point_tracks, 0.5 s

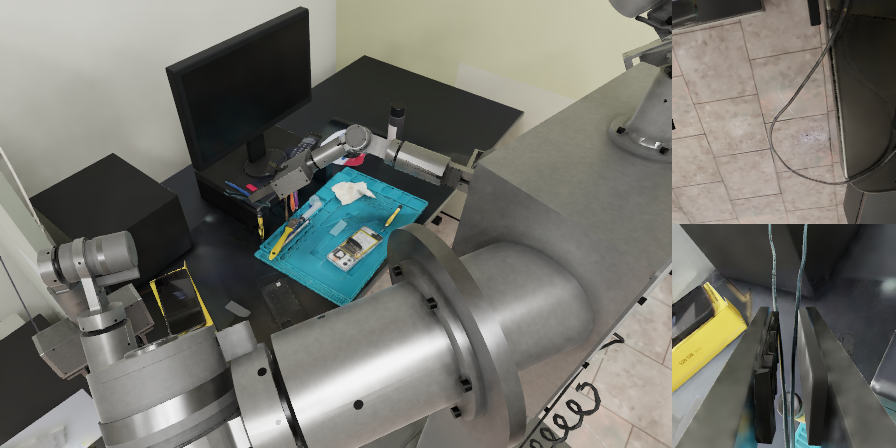R -206 -71 1144, -85 45 27, 7 -41 91, 8. L -411 268 863, -1 69 72, 76 -47 46, 96. Camera 958, 1 -69 -72
0: (294.1, 173.3, 1.111)
1: (253.8, 198.0, 1.131)
2: (256.4, 194.0, 1.157)
10: (98.5, 331.2, 0.777)
11: (150.2, 346.1, 0.890)
12: (91.1, 382.9, 0.836)

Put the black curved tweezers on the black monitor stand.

0: (287.1, 158.0, 1.193)
1: (259.6, 178.7, 1.264)
2: (262.3, 174.3, 1.277)
